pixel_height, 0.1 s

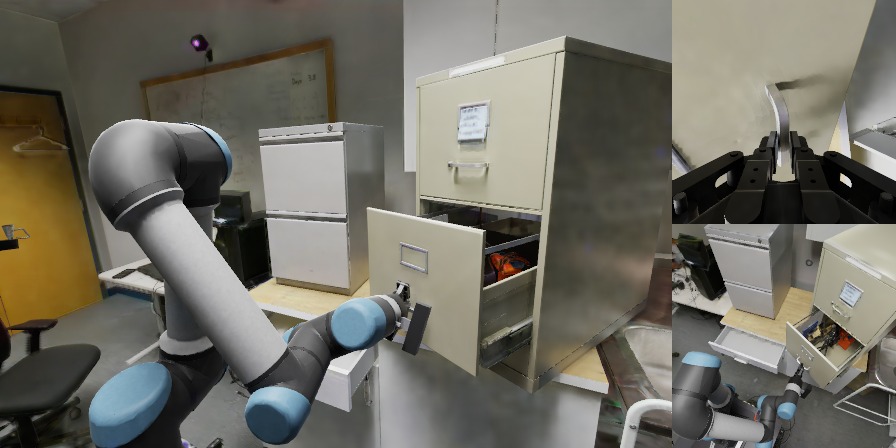R 138 367 693, 42 35 83, -34 91 -22, 11. Camera 591, -1 22 97, 100 5 0

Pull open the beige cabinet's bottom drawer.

R397310224500500501489
